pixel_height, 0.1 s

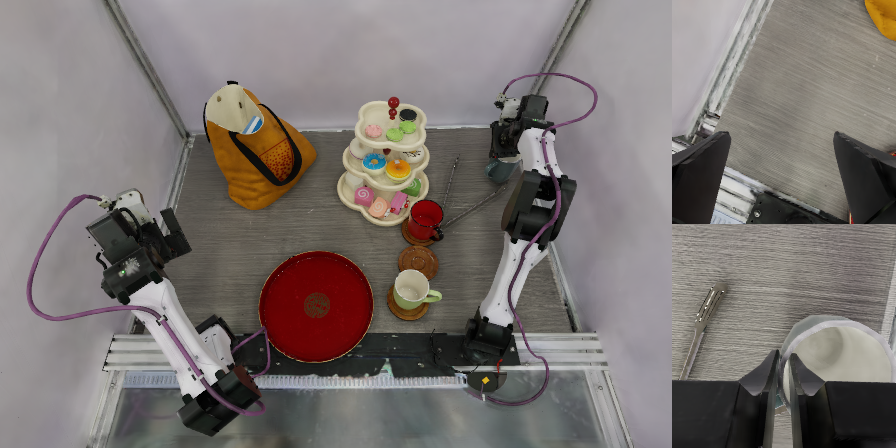R 434 859 731, -5 78 62, 100 0 8, 7. L -422 716 366, -32 65 69, 91 1 42, 86. Camera 963, -4 86 50, 100 4 0

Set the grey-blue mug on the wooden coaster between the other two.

R495151110503500499493 L160247248
